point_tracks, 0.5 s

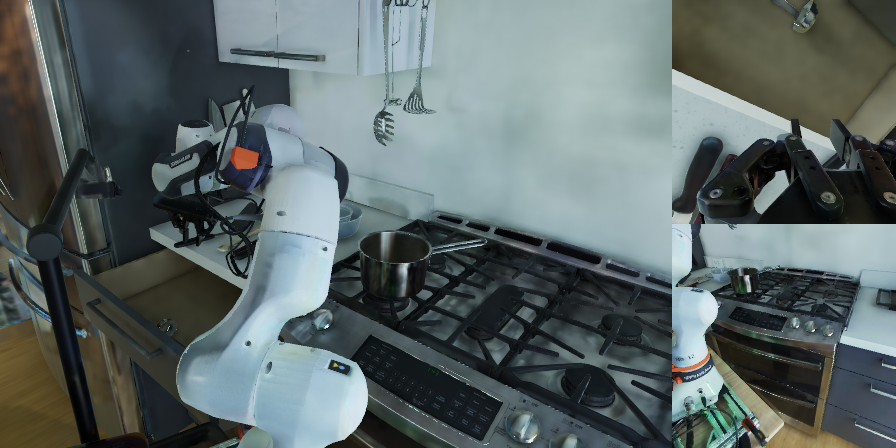R -393 42 1292, -19 81 56, -96 -27 6, 34. Camera 645, 0 -91 -41
0: (193.4, 202.8, 1.225)
1: (201.7, 242.0, 1.290)
2: (183.1, 236.7, 1.294)

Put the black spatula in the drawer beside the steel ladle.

0: (200.5, 196.7, 1.287)
1: (206.1, 234.7, 1.351)
2: (192.4, 223.9, 1.373)
